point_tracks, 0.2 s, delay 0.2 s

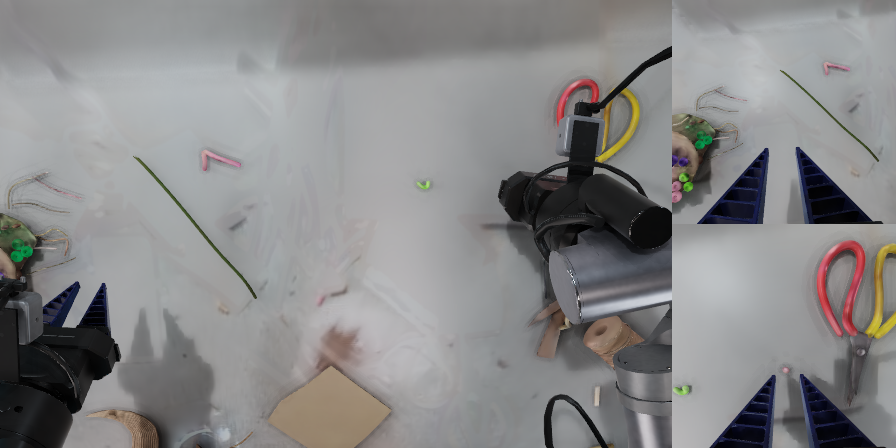R 258 -58 725, 1 -41 91, 99 11 4, 26. L -285 75 625, 2 -66 76, 100 7 3, 29. Camera 762, 2 11 -99
0: (563.1, 215.9, 0.616)
1: (512.6, 178.3, 0.724)
2: (546.8, 182.2, 0.726)
10: (43.9, 380.7, 0.535)
11: (109.5, 291.0, 0.626)
12: (66.7, 288.3, 0.625)

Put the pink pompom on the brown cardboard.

0: (555.9, 215.6, 0.631)
1: (507.3, 178.6, 0.740)
2: (541.5, 182.6, 0.742)
10: (44.0, 380.7, 0.535)
11: (110.2, 291.0, 0.626)
12: (66.1, 288.3, 0.625)
